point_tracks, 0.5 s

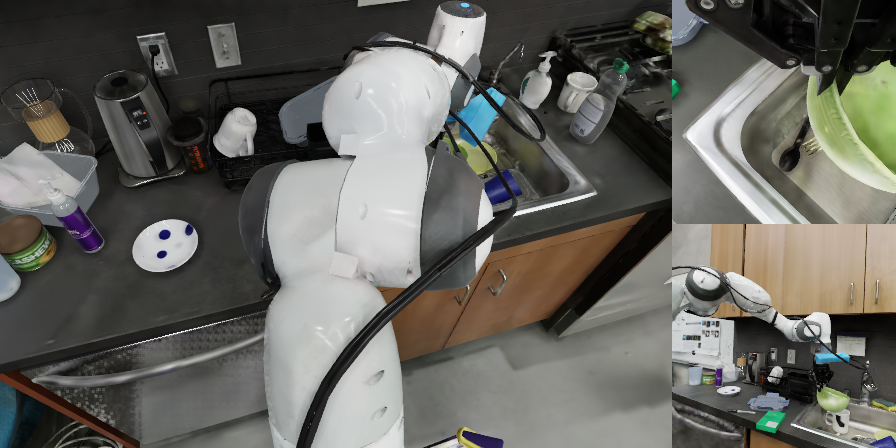R 197 -136 938, 1 57 82, 52 -70 49, 5. Camera 927, 1 -61 -79
0: (436.7, 119.4, 0.839)
1: (424.1, 165.5, 0.932)
2: (428.9, 158.1, 0.944)

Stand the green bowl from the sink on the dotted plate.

0: (414.5, 128.2, 0.804)
1: (404.3, 174.4, 0.898)
2: (408.1, 168.0, 0.908)
